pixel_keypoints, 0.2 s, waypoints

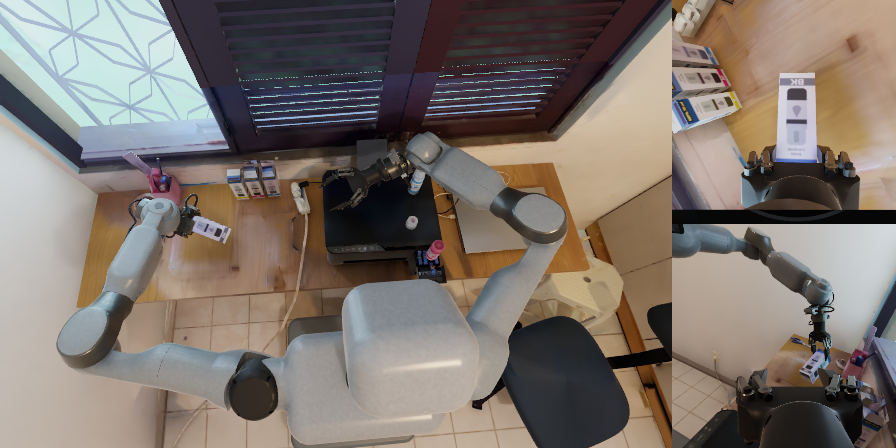R -27 -76 1062, -88 43 20, -41 -90 12, 75. L -484 -2 1257, -2 6 100, -37 93 -6, 59. Camera 1284, 0 -39 -92

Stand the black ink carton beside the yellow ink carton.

R527434500498485500483438501 L355492499361499501371475495
